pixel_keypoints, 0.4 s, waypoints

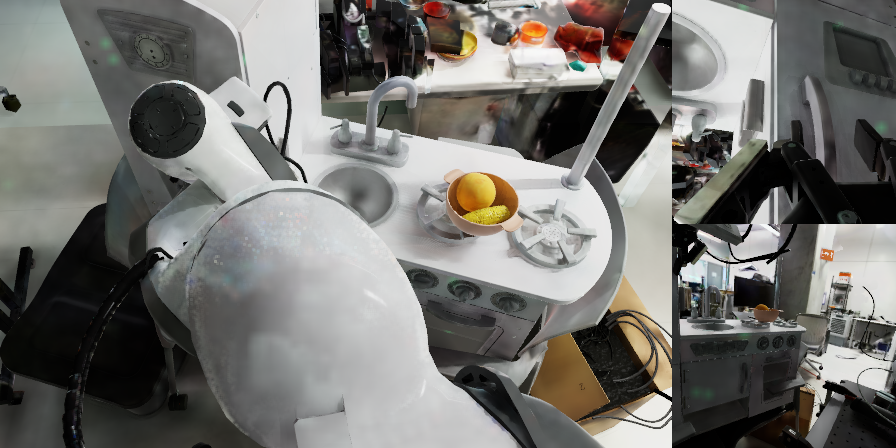R -160 -84 817, -4 2 100, -100 3 -4, 44. Camera 1047, 0 -60 -80

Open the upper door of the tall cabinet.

R382397531419416526374418526
